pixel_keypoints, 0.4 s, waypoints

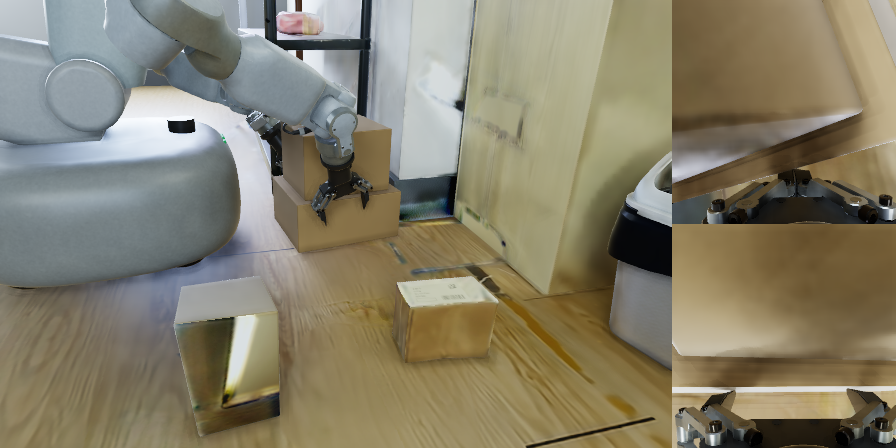R 21 -18 1084, 10 65 75, 89 -39 22, 97. L -65 -109 1275, 58 76 30, -81 54 21, 0. Camera 507, 1 -91 -41

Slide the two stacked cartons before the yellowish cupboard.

R509444449491516454537487453 L457396449481456443487451442
